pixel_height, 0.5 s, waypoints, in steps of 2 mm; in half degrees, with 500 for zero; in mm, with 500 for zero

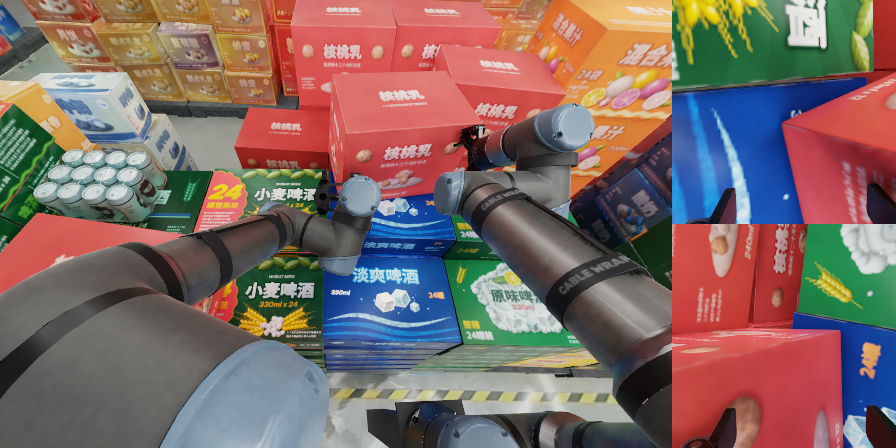R 345 495 541, -8 80 60, 10 60 -79, 87. L 63 612 495, 3 80 60, 5 -61 79, 87. Camera 1671, 2 83 56, 100 -2 0

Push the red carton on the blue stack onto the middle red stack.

R457160589500500500500 L352199531500500500499
